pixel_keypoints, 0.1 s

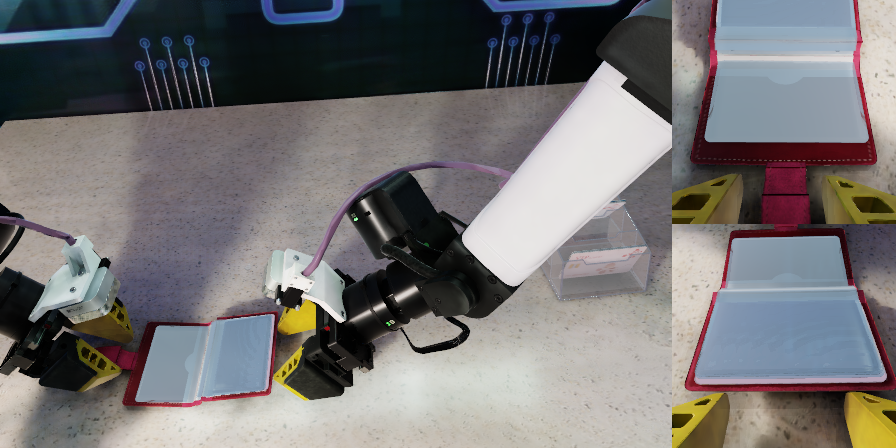R -50 133 576, -79 48 39, -2 -65 76, 60. L -230 134 581, 72 52 45, 0 65 -76, 43. Camera 495, -4 -75 -66

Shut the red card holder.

L169610499278724492296645499
